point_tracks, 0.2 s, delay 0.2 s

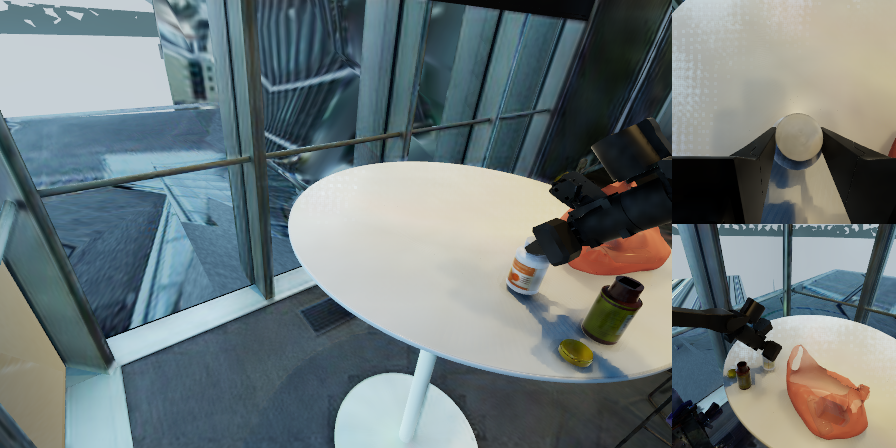R 350 37 563, -37 38 85, 85 -23 48, 36. Camera 395, 4 -87 -49
0: (615.7, 218.2, 0.461)
1: (529.9, 249.7, 0.550)
2: (547.8, 241.4, 0.576)

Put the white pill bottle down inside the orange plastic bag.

0: (685.1, 161.4, 0.413)
1: (584.0, 201.1, 0.517)
2: (607.3, 198.7, 0.529)
